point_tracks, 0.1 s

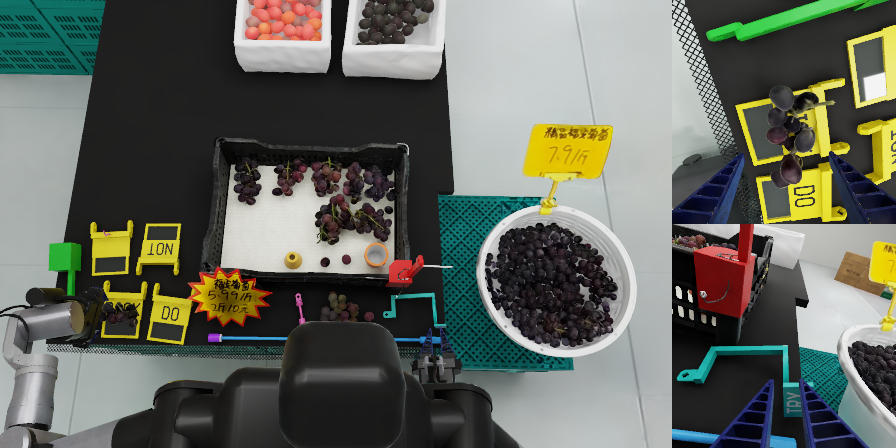R 257 277 1288, 4 -86 52, 97 -9 -22, 24. L -598 233 1268, -12 12 99, 20 -97 14, 78. Camera 1394, 2 -29 -96
0: (439.0, 378.4, 1.226)
1: (427.0, 331.6, 1.293)
2: (444.5, 330.8, 1.283)
10: (82.7, 318.8, 1.150)
11: (105.8, 296.5, 1.275)
12: (95.7, 334.8, 1.261)

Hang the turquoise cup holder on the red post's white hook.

0: (439.0, 378.3, 1.226)
1: (427.1, 331.5, 1.293)
2: (444.3, 330.7, 1.284)
10: (82.6, 318.8, 1.149)
11: (105.7, 296.5, 1.275)
12: (95.6, 335.0, 1.261)
